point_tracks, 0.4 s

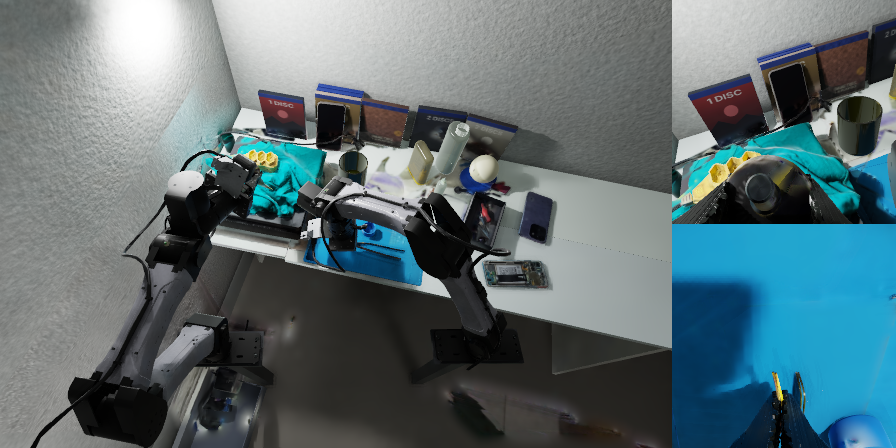R 31 52 1010, 16 42 89, 7 -91 41, 3. L -178 -109 799, 43 -63 65, 84 54 -4, 31. Camera 946, 0 -47 -88
0: (340.7, 224.8, 0.903)
1: (347.3, 247.6, 1.005)
2: (347.8, 239.5, 1.015)
10: (215.8, 206.5, 0.722)
11: (262.0, 179.2, 0.798)
12: (242.0, 166.4, 0.801)

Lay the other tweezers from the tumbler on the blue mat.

0: (341.8, 230.6, 0.905)
1: (350.4, 254.1, 1.003)
2: (350.7, 247.2, 1.013)
10: (215.7, 206.5, 0.722)
11: (261.4, 178.8, 0.798)
12: (242.6, 166.7, 0.800)
